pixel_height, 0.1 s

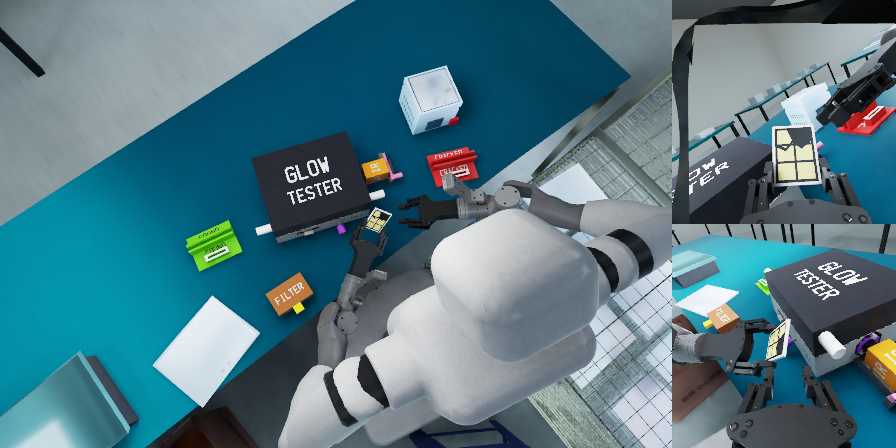R 182 1122 347, -96 28 -2, 3 16 99, 33. L 108 1145 320, 32 -16 93, 89 37 -24, 49. Camera 1263, 1 96 27, 100 -1 0

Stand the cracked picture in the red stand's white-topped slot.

R402213143489499502499 L374227117500500500489
